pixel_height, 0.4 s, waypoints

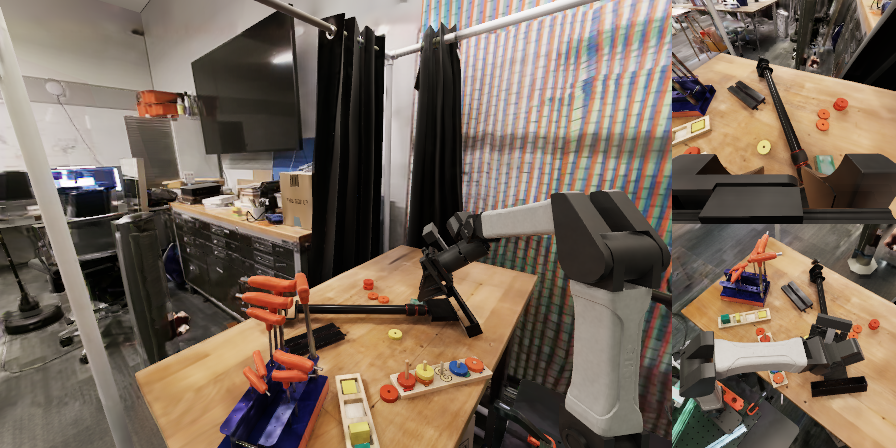R 223 362 657, -75 60 26, 35 3 94, 56. Camera 470, -1 24 97, 100 2 0

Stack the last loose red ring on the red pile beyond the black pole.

R430334097503441501499
